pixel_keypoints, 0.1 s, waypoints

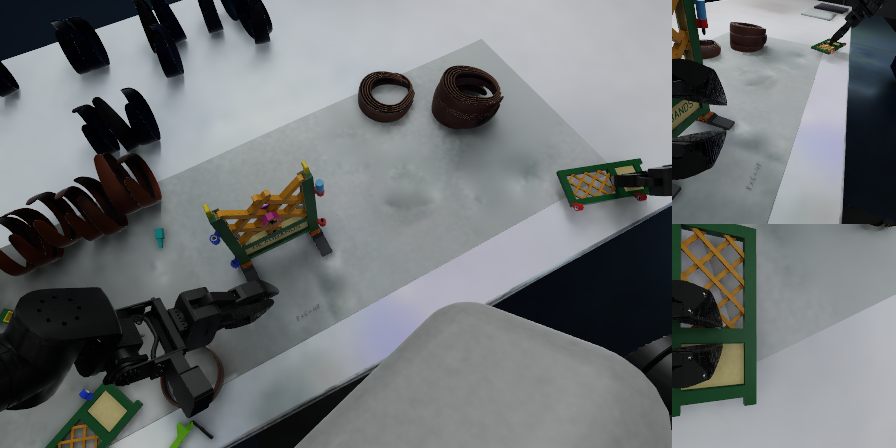R 655 -105 929, -8 -12 99, 99 -15 6, 16. L -116 129 709, 71 -11 70, -39 76 52, 25. Camera 872, 0 -38 -93

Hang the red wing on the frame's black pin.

R810423503758424500766421501 L372637499432619498439597501
